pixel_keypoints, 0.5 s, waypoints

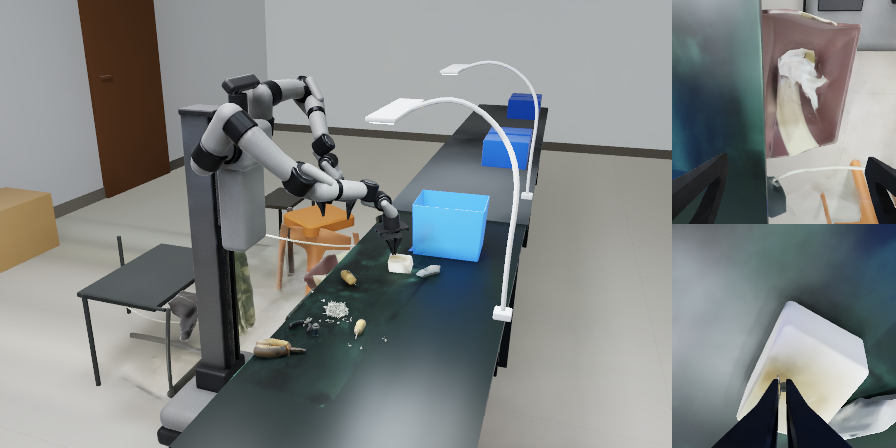R 194 93 2006, 10 92 37, 96 -19 20, 5. L 0 -33 2092, -1 94 34, -94 -12 31, 89. Camera 833, 0 -94 -34

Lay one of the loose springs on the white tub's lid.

R556493500556543500559542499 L500437500
